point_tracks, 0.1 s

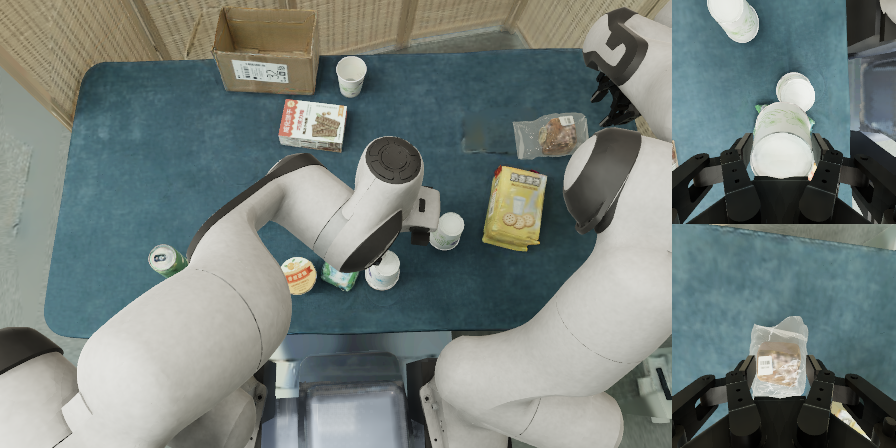R 578 -249 1049, 0 32 95, 15 94 -32, 52. L 69 24 896, 0 31 95, -12 94 -31, 58. Camera 1063, 0 -31 -95
0: (635.3, 75.2, 0.935)
1: (597.5, 95.1, 1.060)
2: (608.2, 123.6, 1.037)
10: (379.1, 215.8, 0.782)
11: (371.6, 257.4, 0.884)
12: (375.5, 217.3, 0.908)

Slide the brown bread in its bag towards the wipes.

0: (640.3, 78.0, 0.951)
1: (602.6, 96.9, 1.076)
2: (613.3, 125.2, 1.053)
10: (389.1, 222.8, 0.780)
11: (380.5, 263.8, 0.882)
12: (384.0, 223.4, 0.906)
